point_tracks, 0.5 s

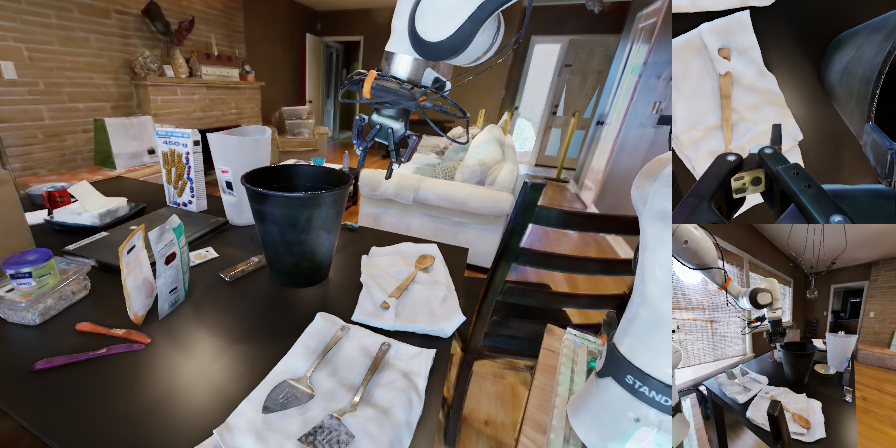R 80 -113 680, -22 85 48, -83 -42 38, 63. Camera 483, 3 -92 -39
0: (391.6, 111.8, 0.623)
1: (391.9, 177.3, 0.665)
2: (357.6, 163.2, 0.696)

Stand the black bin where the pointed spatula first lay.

0: (371.5, 108.9, 0.642)
1: (374.6, 172.6, 0.683)
2: (342.2, 159.8, 0.716)
